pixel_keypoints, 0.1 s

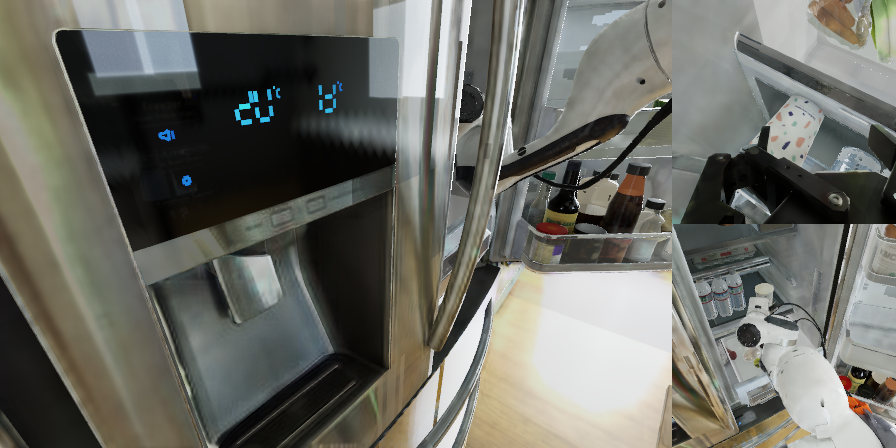R 133 -147 850, -22 13 97, -60 77 -23, 88. Camera 497, -5 -90 -43

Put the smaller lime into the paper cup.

R578397493569414497544451478
